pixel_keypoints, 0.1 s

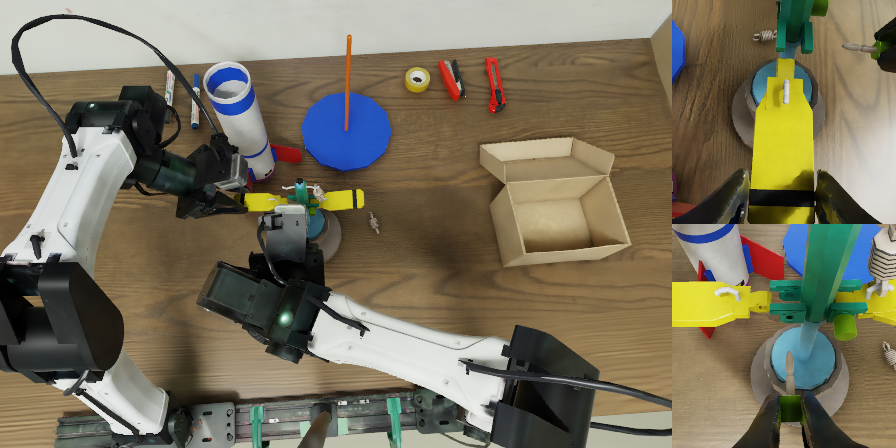R -67 24 687, -2 -51 86, 100 -4 0, 10. L -154 -39 711, 71 28 64, 1 91 -41, 29. Camera 835, 0 -34 -94

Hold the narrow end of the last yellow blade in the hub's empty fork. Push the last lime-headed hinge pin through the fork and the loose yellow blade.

R452596500451524500464523500 L335427497405474505407458488
